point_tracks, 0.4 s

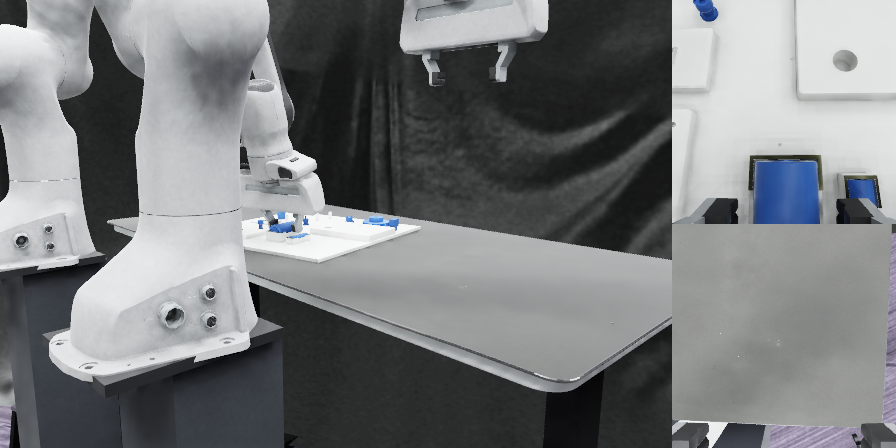R 172 -196 727, 1 98 18, 70 12 -70, 78. L -104 2 1121, 15 91 38, 81 11 -58, 49. Camera 235, 0 -98 -18
0: (469.5, -21.2, 0.706)
1: (435.4, 77.8, 0.761)
2: (499.9, 72.8, 0.692)
10: (273.4, 168.8, 1.075)
11: (298.0, 226.8, 1.101)
12: (272.3, 223.1, 1.141)

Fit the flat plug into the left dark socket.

0: (469.5, -21.4, 0.705)
1: (435.4, 77.7, 0.761)
2: (499.9, 72.7, 0.692)
10: (275.9, 150.0, 1.092)
11: (297.8, 208.4, 1.119)
12: (271.8, 203.9, 1.159)
